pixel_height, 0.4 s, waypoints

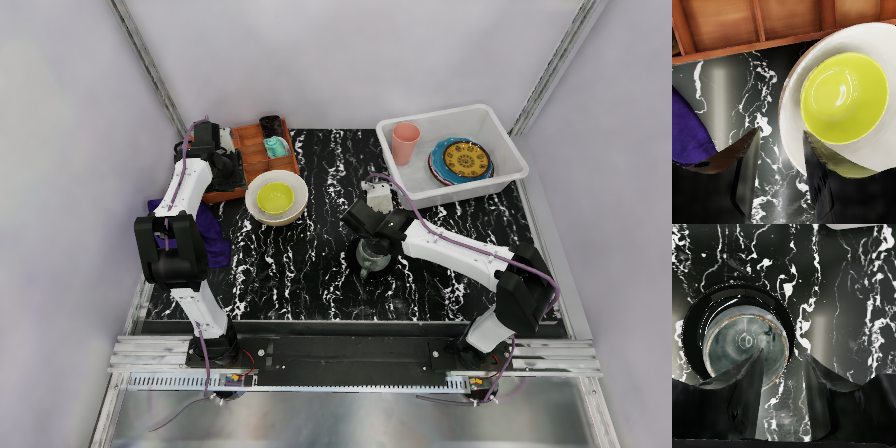R 124 831 454, 15 72 67, 97 -25 5, 31. L -279 833 618, 11 84 53, 98 -19 10, 32. Camera 975, -1 86 51, 100 1 0

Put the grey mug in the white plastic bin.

R389246078500500497501 L239185142
